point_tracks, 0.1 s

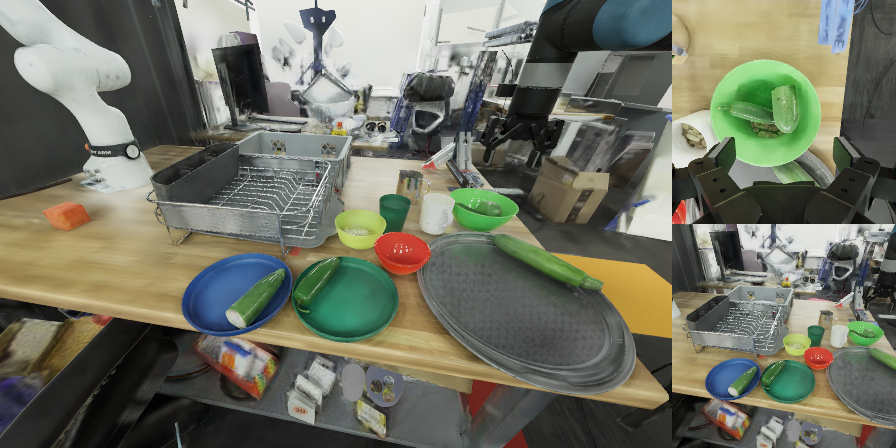R 398 -140 575, -1 84 54, 99 8 -11, 85. Camera 359, 1 -84 -54
0: (531.2, 106.0, 0.510)
1: (484.8, 161.9, 0.581)
2: (533.4, 164.5, 0.569)

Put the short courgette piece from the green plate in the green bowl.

0: (531.6, 105.3, 0.509)
1: (484.9, 161.3, 0.581)
2: (533.5, 163.8, 0.569)
